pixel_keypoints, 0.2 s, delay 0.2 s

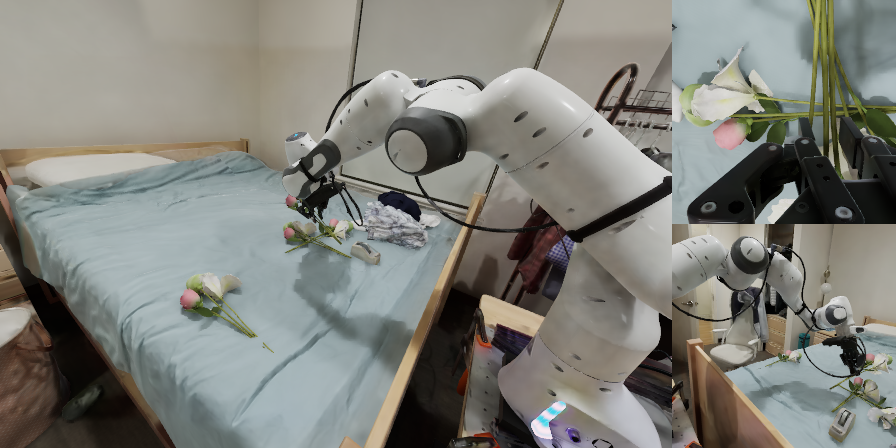R -74 -24 981, 13 69 71, -80 50 -33, 26. Camera 537, 10 -90 -42

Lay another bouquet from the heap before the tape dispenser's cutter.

R477453490486487485482491494
